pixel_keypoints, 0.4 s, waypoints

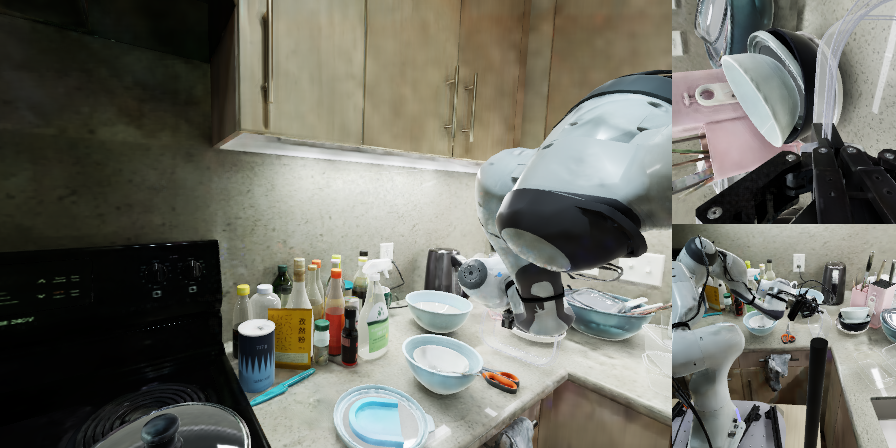R 535 255 842, 69 42 58, -37 90 -22, 4. Camera 459, 2 -99 -10

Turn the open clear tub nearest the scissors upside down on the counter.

R669626503683631506683639509
